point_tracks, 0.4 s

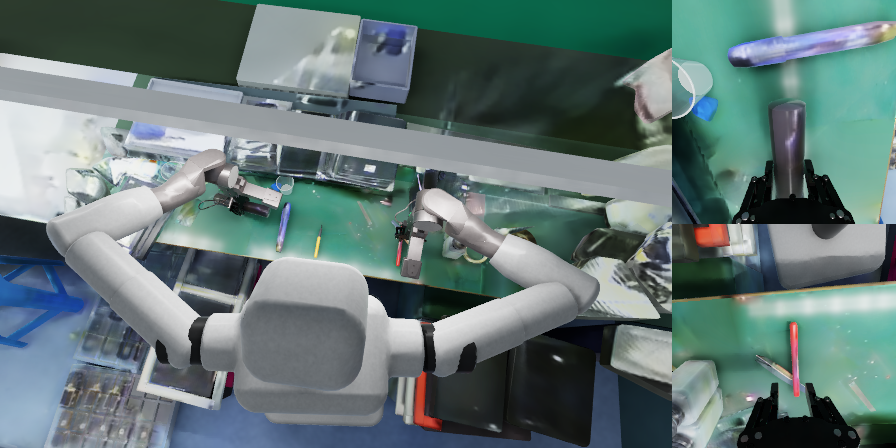R 211 47 1096, 0 30 95, -97 -23 7, 32. L -291 -58 1168, 0 31 95, -27 92 -29, 37. Camera 1139, 0 -31 -95
0: (415.6, 227.9, 0.982)
1: (416.0, 241.9, 1.094)
2: (398.6, 237.8, 1.098)
10: (233.8, 190.8, 1.054)
11: (240.6, 213.8, 1.160)
12: (246.8, 197.6, 1.176)

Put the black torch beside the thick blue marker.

0: (415.6, 227.8, 0.982)
1: (415.8, 241.7, 1.094)
2: (398.8, 237.8, 1.098)
10: (238.5, 194.5, 1.052)
11: (246.0, 211.7, 1.163)
12: (249.9, 206.7, 1.169)
